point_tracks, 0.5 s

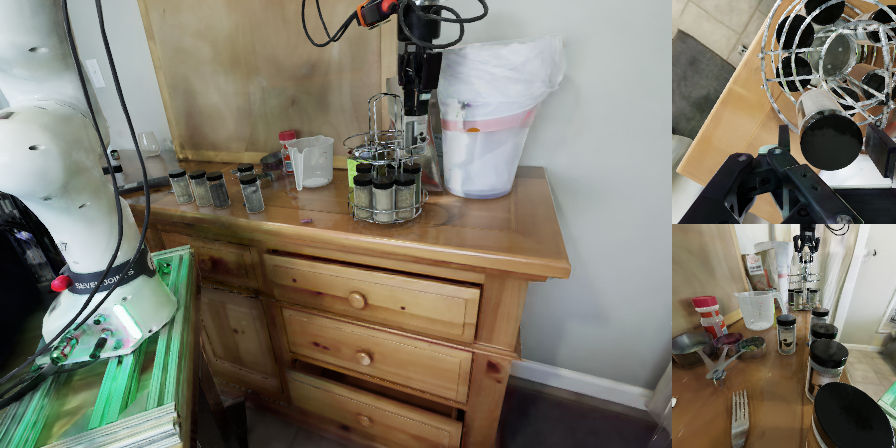R 153 -224 654, 6 89 46, -19 -44 88, 59. Camera 354, -9 -88 -46
0: (418.5, 36.9, 0.600)
1: (424.2, 110.8, 0.620)
2: (407.9, 105.2, 0.689)

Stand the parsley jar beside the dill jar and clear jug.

0: (417.1, 39.7, 0.600)
1: (424.0, 113.3, 0.621)
2: (407.9, 107.4, 0.690)
